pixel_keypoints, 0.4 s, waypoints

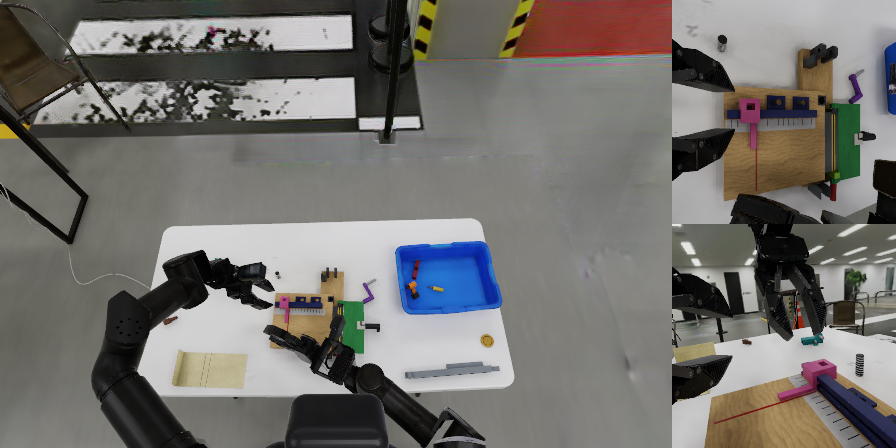R -196 328 1224, -86 -23 45, 22 63 74, 45. L -212 233 1294, 52 43 74, -3 87 -48, 43. Camera 1339, -2 -49 -87

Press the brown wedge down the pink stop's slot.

R468684500431654497440670503 L407591498432626496434593500
